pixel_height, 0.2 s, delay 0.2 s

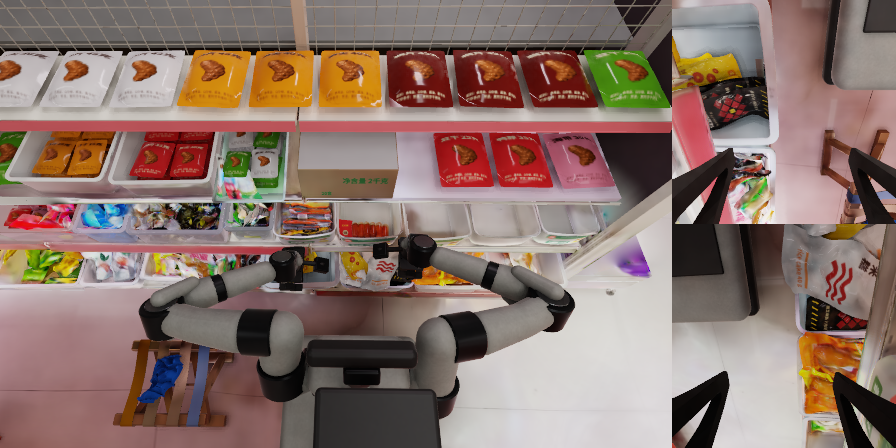R 200 1081 429, -1 100 -8, 8 8 99, 78. L -144 1119 419, 0 100 1, -2 1 -100, 89. Camera 1592, -1 88 47, 100 1 0

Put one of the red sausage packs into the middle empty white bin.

R386245563520496505440
